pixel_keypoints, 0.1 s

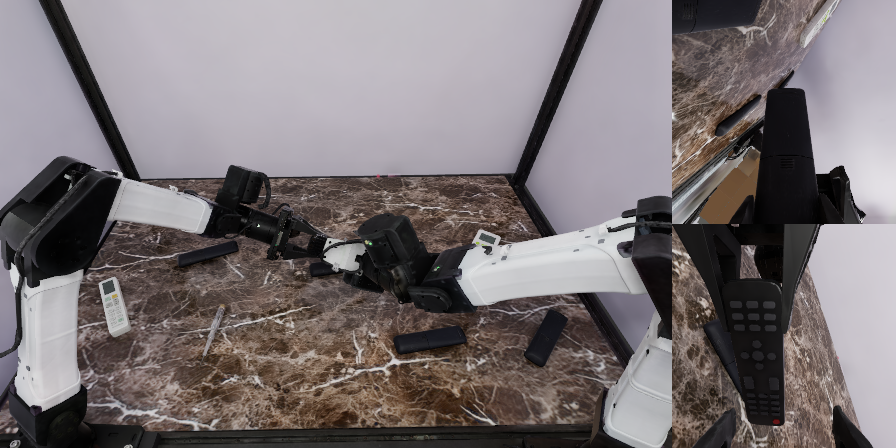R 35 48 707, -37 -20 91, 31 -95 -8, 57. L -34 43 741, 94 32 9, 33 -94 -14, 37. Camera 663, -1 -74 -68

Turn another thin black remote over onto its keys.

R564588468526605469534539483 L424510473483530506480542507
